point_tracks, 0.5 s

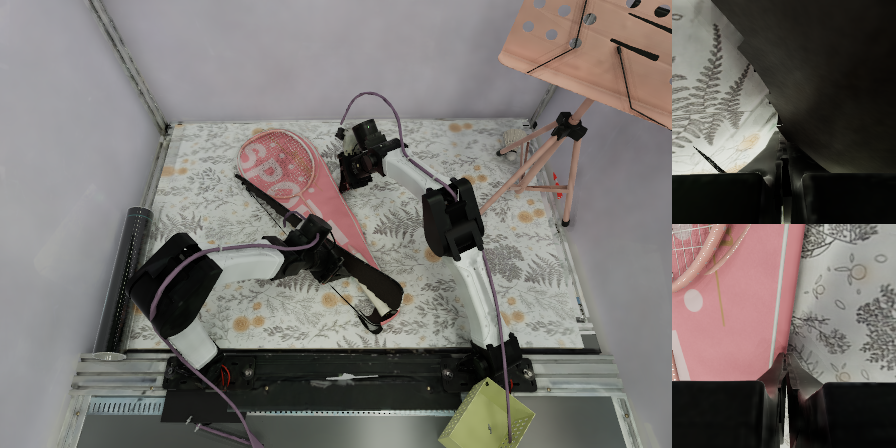R 17 -101 1143, -54 13 83, 80 -24 55, 0. L 24 116 1010, 51 13 85, 65 -71 -28, 0. Camera 955, -3 -51 -86
0: (367.9, 178.4, 1.043)
1: (339.1, 188.6, 1.137)
2: (344.8, 187.2, 1.148)
10: (319.2, 269.4, 0.908)
11: (348.3, 268.2, 1.007)
12: (343.0, 273.7, 1.013)

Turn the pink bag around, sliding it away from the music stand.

0: (367.7, 177.7, 1.040)
1: (338.9, 187.3, 1.135)
2: (344.6, 185.9, 1.146)
10: (319.2, 269.5, 0.908)
11: (348.3, 268.1, 1.007)
12: (342.8, 273.7, 1.013)
